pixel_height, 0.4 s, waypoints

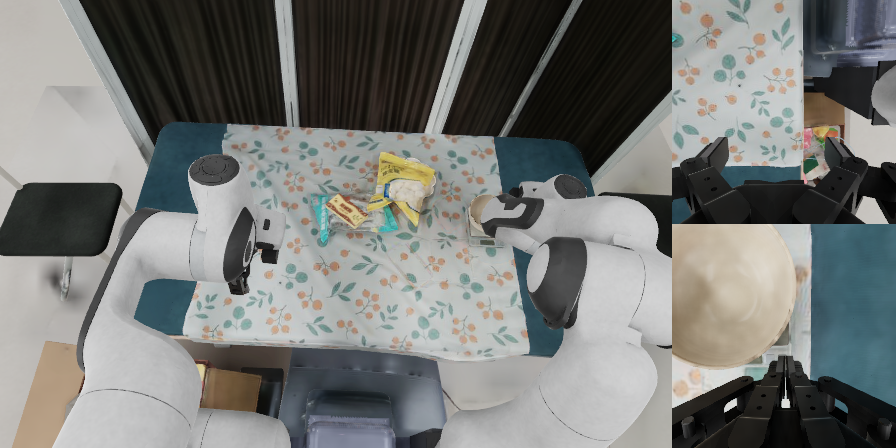R 497 1055 557, 1 99 17, 100 0 -5, 1. L -169 819 353, -2 100 -4, -9 -4 -100, 85. Camera 1113, 1 87 49, 100 -1 0

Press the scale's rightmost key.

R508242041501500500499
